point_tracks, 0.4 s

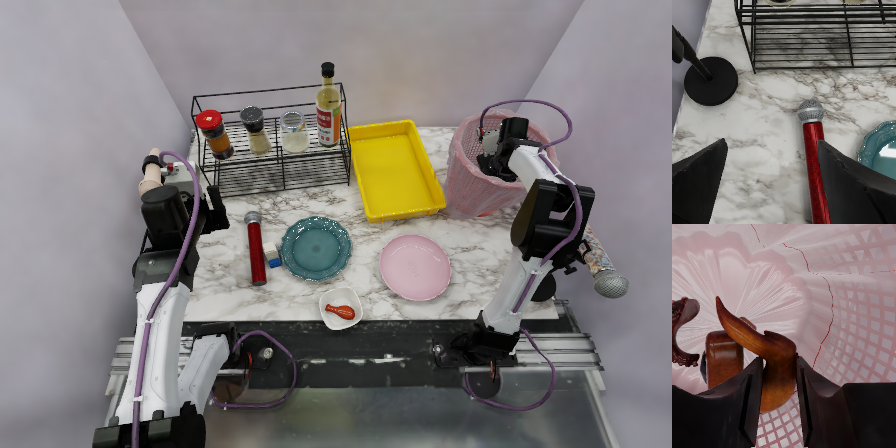R 483 -123 973, 22 5 97, 94 -26 -20, 29. L -303 -35 736, -12 -56 82, 99 -12 7, 72. Camera 852, 0 -49 -87
0: (505.0, 176.2, 0.857)
1: (485.1, 186.2, 0.978)
2: (501.5, 181.6, 0.969)
10: (192.8, 239.9, 0.637)
11: (225.7, 206.9, 0.739)
12: (185.2, 211.4, 0.733)

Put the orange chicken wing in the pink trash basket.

0: (505.4, 176.2, 0.856)
1: (489.8, 184.2, 0.975)
2: (496.6, 182.4, 0.971)
10: (192.8, 239.9, 0.637)
11: (226.0, 206.9, 0.739)
12: (185.1, 211.5, 0.733)
